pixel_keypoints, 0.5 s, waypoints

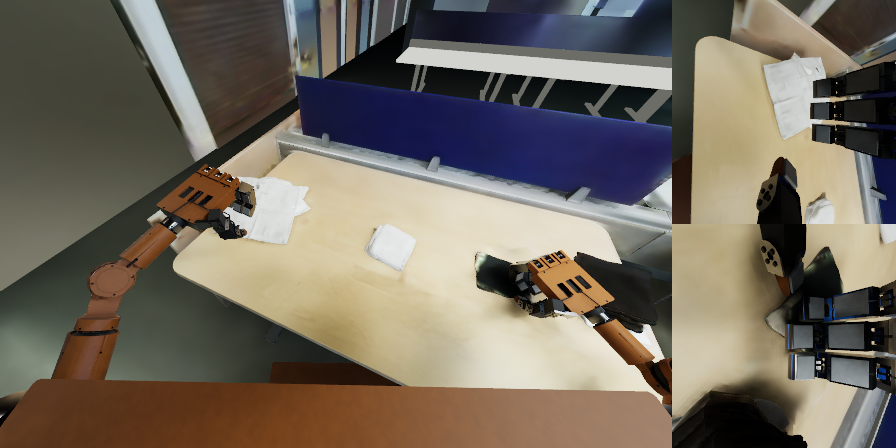R 602 229 755, 1 66 75, -53 63 -56, 7, tips -133 -60 124, -121 -81 110, -83 -95 108, -64 -121 98. L -285 1 679, 1 68 74, -37 -68 63, 59, tips -133 58 130, -152 124 128, -127 151 128, -102 175 116. Base. Head 0 49. Camera 733, -1 -67 -74

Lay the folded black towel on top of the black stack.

R713567458687592461686599467t501500501i501500501m499499500r500500500 L390454500404488496406512504t500500500m500500500r500500500 B500500500 E500499
